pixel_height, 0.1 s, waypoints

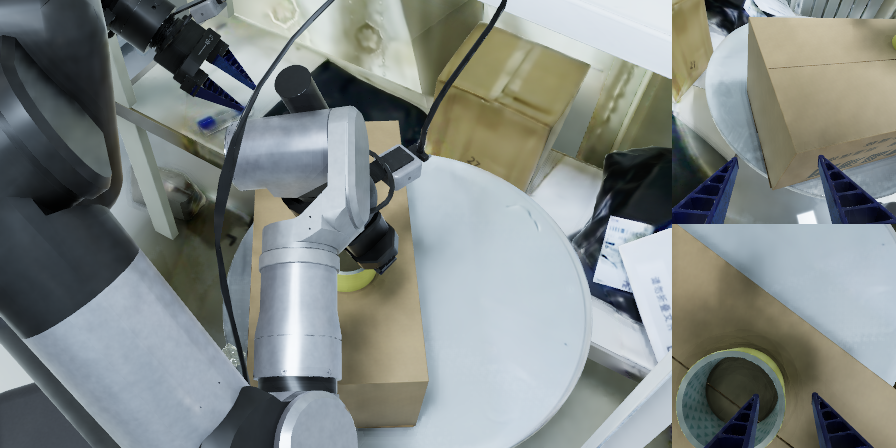R 47 715 480, 32 91 27, 64 0 -77, 40. L -145 739 804, 81 52 -28, -23 -16 -96, 60. Camera 958, 0 80 60, 100 0 0

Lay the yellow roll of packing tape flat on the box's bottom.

R404247281510500488520 L245094220500500500501
